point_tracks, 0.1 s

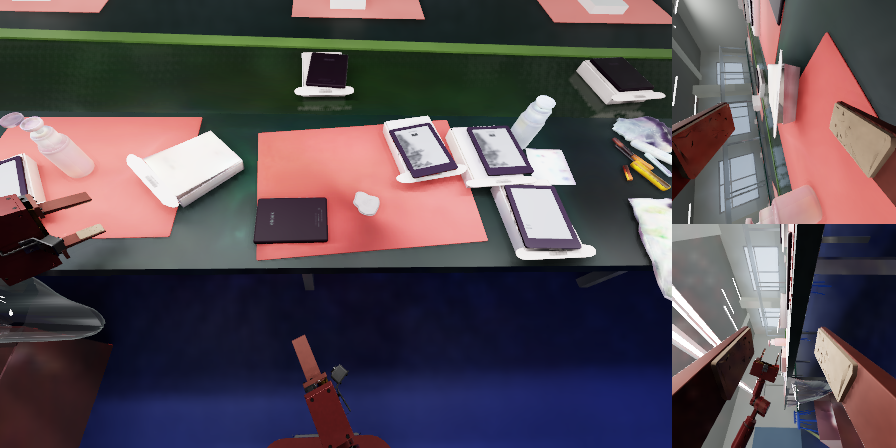R -58 214 504, -44 -79 44, -3 50 87, 48. L -459 -16 539, 62 -43 65, -24 69 68, 74. Base. Head 0 60. Camera 560, 3 -50 -87
0: (332.6, 422.8, 0.452)
1: (301.1, 345.1, 0.475)
2: (304.0, 350.1, 0.533)
10: (-1.3, 246.4, 0.461)
11: (96.3, 232.4, 0.571)
12: (79.2, 196.4, 0.507)
base: (0.000, 0.000, 0.000)
head: (0.000, 1.048)

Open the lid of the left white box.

0: (332.6, 422.8, 0.452)
1: (301.2, 345.1, 0.475)
2: (303.9, 350.0, 0.532)
10: (-1.3, 246.3, 0.461)
11: (96.3, 232.3, 0.571)
12: (79.1, 196.3, 0.507)
base: (0.010, -0.002, -0.001)
